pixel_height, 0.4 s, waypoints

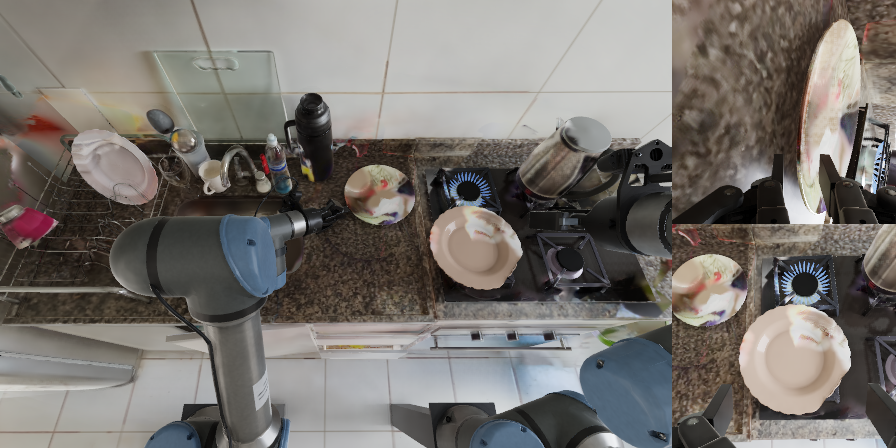R 376 491 258, -1 87 50, 100 1 -1, 88. L 20 878 485, 72 50 47, 42 -87 27, 26. Camera 915, 0 89 45, 100 0 0

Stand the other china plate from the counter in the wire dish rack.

L355208020500500500501
